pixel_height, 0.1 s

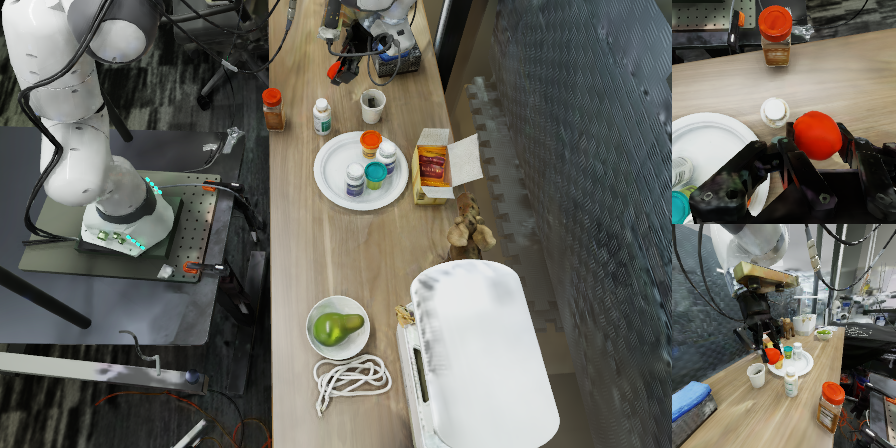R 1 780 769, -42 90 7, 12 -2 99, 38. Camera 931, 0 89 45, 100 0 0

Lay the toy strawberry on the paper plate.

R338088152497494501462
